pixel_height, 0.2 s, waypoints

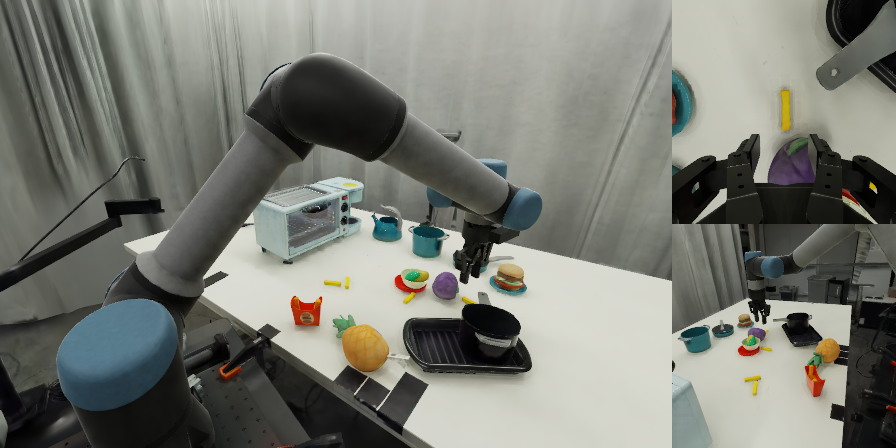R 357 423 703, 0 100 0, -83 0 -56, 44. Camera 509, 0 36 93, 100 1 0

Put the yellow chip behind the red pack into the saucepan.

R472285061500498499490
